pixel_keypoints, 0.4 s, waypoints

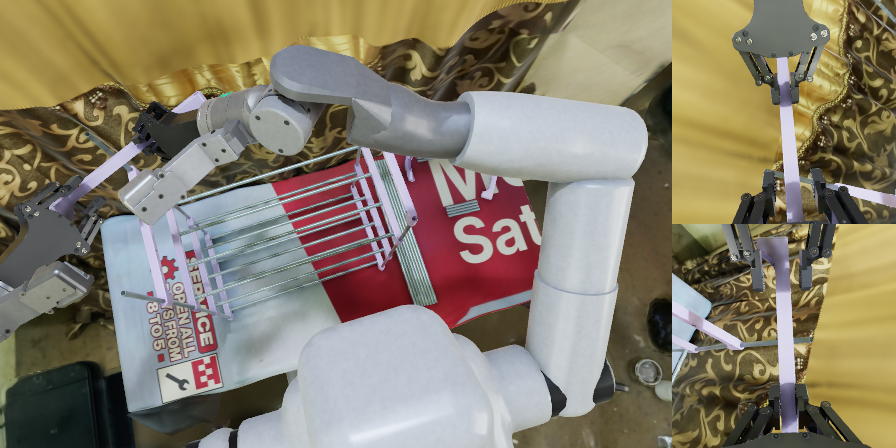R -250 -105 599, -82 3 58, -46 -64 -61, 12. L -318 -38 582, 36 -77 52, 46 64 62, 31. Camera 1231, 0 -24 -97

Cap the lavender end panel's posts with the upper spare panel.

R370359500316389494305371506 L195541544273451536246415544
